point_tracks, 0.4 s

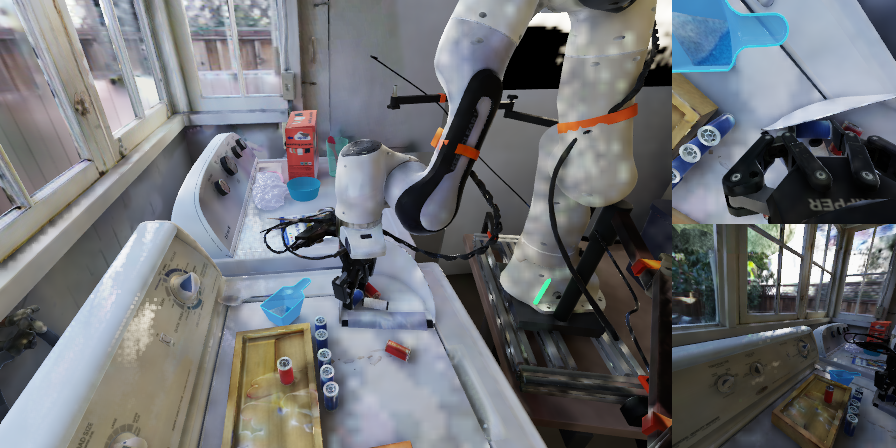R 40 165 735, -1 86 52, 58 -41 70, 49. Camera 558, 0 -84 -54
0: (356.6, 254.4, 0.673)
1: (345.5, 307.2, 0.710)
2: (362.4, 289.4, 0.759)

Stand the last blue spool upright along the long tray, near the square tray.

0: (356.3, 255.3, 0.673)
1: (345.5, 307.5, 0.712)
2: (361.7, 290.6, 0.758)
